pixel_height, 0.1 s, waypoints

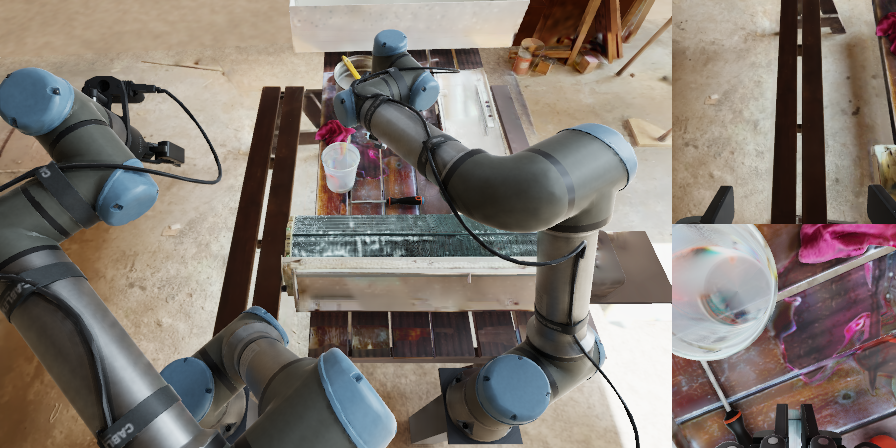R 123 840 788, 0 100 0, 41 0 91, 11. L -345 581 496, 0 88 48, 100 0 0, 87. Camera 997, 0 85 52, 100 0 0

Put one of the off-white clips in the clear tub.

R364146155500500500489
